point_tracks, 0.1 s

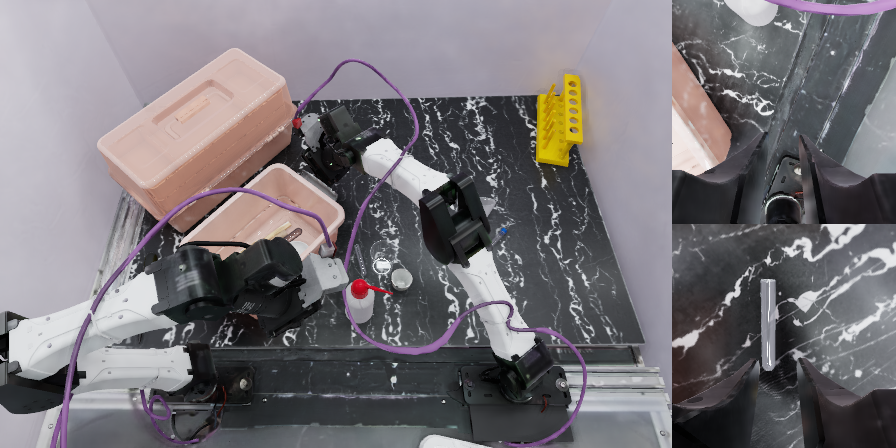R -31 -118 1108, -48 4 87, 63 -68 38, 29. L -65 152 762, 55 25 80, 34 80 -49, 26. Camera 941, -3 -50 -86
0: (348.2, 168.2, 1.003)
1: (316.7, 182.1, 1.098)
2: (329.7, 169.2, 1.117)
10: (246.4, 307.1, 0.666)
11: (301.2, 326.9, 0.751)
12: (293.0, 302.5, 0.773)

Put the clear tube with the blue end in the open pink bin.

0: (346.1, 169.2, 1.009)
1: (314.9, 182.8, 1.104)
2: (328.0, 169.8, 1.123)
10: (246.5, 307.2, 0.667)
11: (301.3, 327.0, 0.751)
12: (293.0, 302.6, 0.773)
